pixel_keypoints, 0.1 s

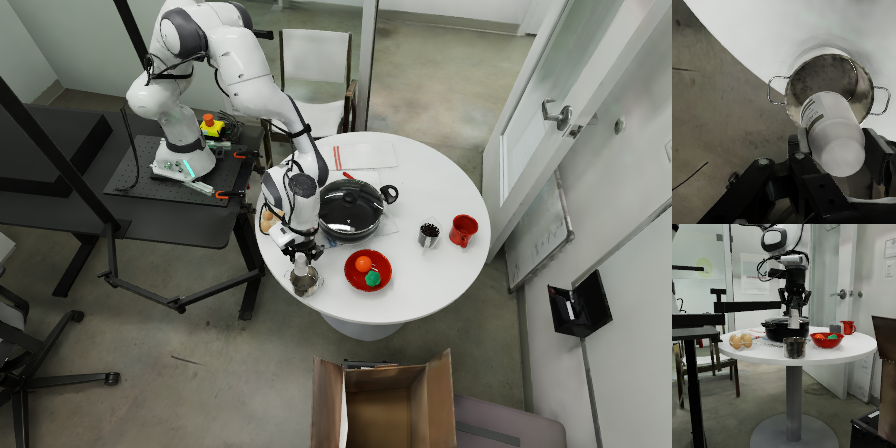R -107 114 1145, -9 60 80, 98 17 -2, 37. Camera 1171, 1 -57 -82

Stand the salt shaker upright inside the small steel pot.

R465526500463558501469560501
